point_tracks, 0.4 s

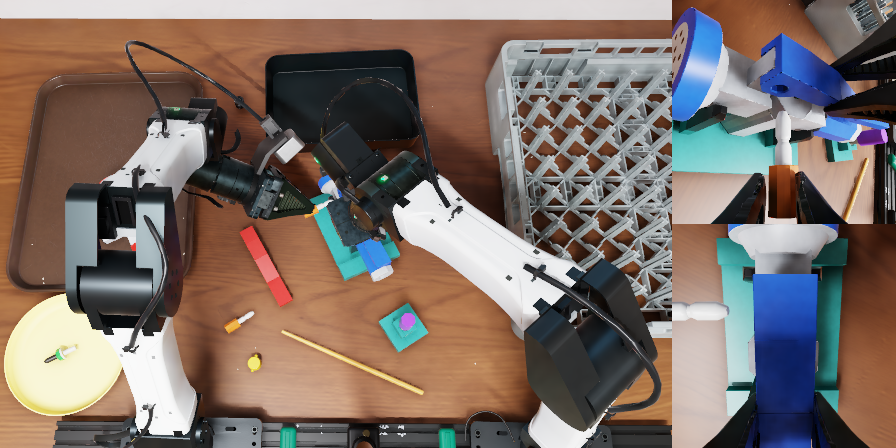R 38 -8 843, -10 11 99, 91 -39 13, 23. L -48 -28 855, 86 31 41, 29 36 -88, 13. Camera 898, 0 -34 -94
0: (374.2, 207.9, 0.725)
1: (348.2, 224.4, 0.840)
2: (374.0, 213.2, 0.846)
10: (230.8, 178.5, 0.805)
11: (307.3, 209.2, 0.840)
12: (301.9, 201.9, 0.869)

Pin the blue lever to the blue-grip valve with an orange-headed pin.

0: (372.9, 206.4, 0.723)
1: (349.9, 221.5, 0.840)
2: (369.5, 212.9, 0.844)
10: (230.8, 178.4, 0.805)
11: (306.2, 207.7, 0.846)
12: (303.0, 203.3, 0.863)
